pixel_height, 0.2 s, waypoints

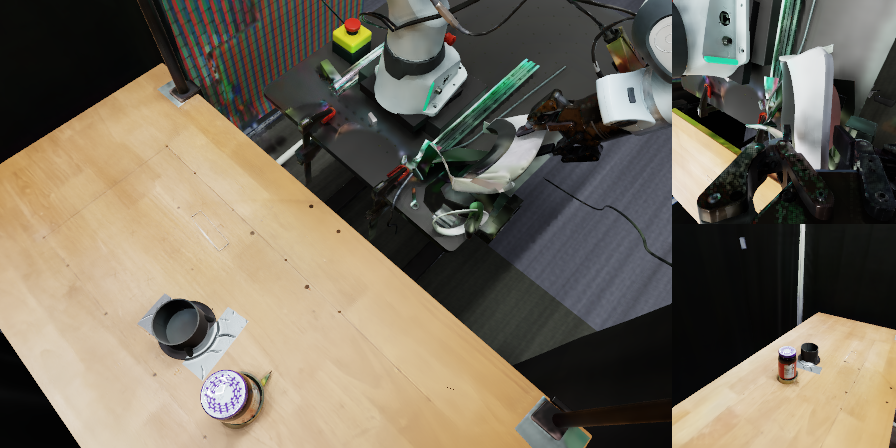R 350 618 475, -45 84 28, 71 54 -46, 48. Camera 785, 1 89 45, 100 -1 0

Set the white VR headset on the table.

R530143165500500498499
